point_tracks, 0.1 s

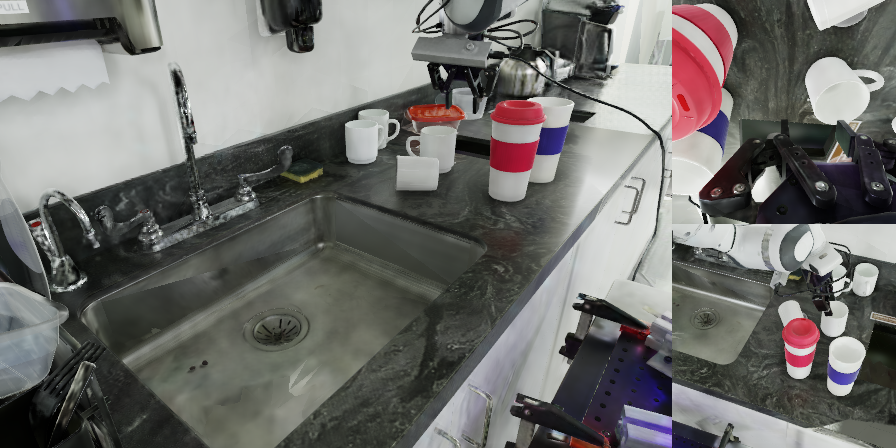R 263 -247 943, 18 68 71, -83 -27 48, 50. Camera 384, -4 -89 -46
0: (462.9, 50.5, 0.858)
1: (478.5, 107.8, 0.926)
2: (446.0, 102.8, 0.960)

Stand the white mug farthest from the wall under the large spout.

0: (457.7, 58.8, 0.877)
1: (476.9, 114.3, 0.939)
2: (446.0, 109.6, 0.978)
